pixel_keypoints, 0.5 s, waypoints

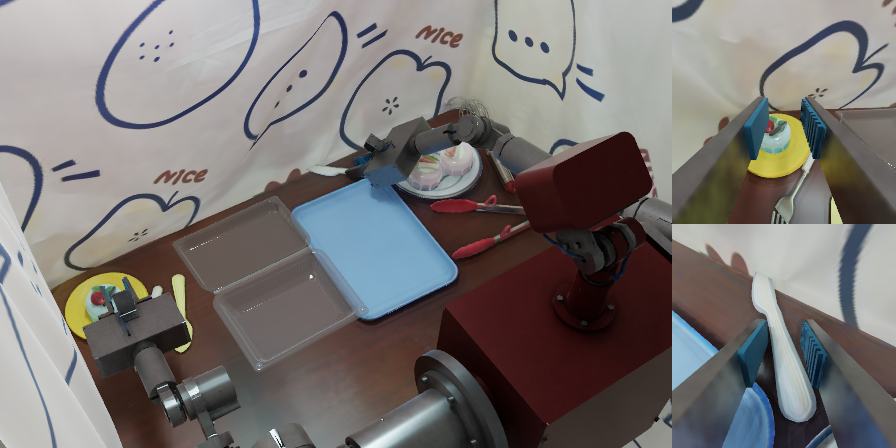R 43 -117 1734, -66 18 73, 44 -69 57, 30. L -365 111 1395, -45 -49 74, 88 -36 30, 30. Camera 1274, 0 -64 -77

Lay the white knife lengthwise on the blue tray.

R562393501517423503524406499 L302663500295592499269607500
